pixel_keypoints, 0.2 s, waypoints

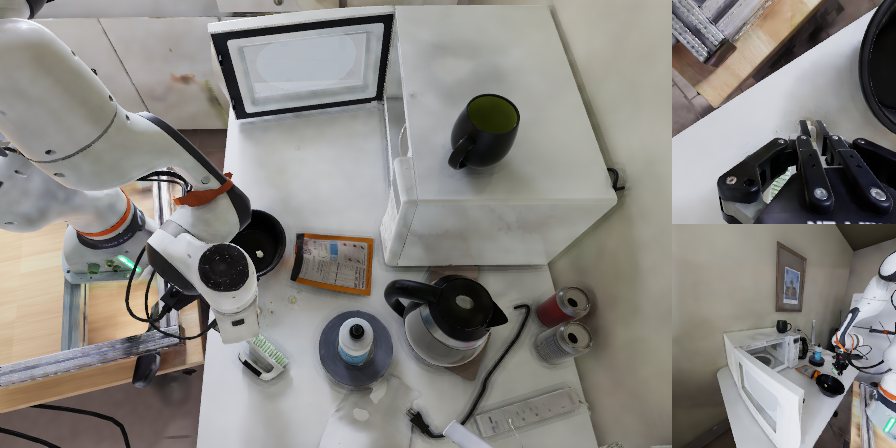R -208 181 919, -15 35 92, 50 -78 38, 13. Camera 960, 0 -46 -89

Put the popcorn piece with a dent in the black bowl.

R400606495396635493407612496
